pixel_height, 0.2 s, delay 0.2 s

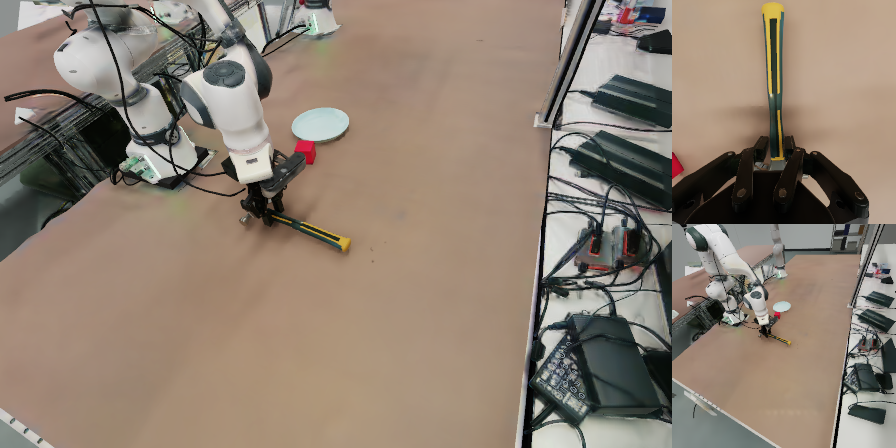R -218 611 585, -2 100 3, -50 1 -87, 25. Camera 646, -8 75 66, 99 11 0

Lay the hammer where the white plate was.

R279222019497497498476
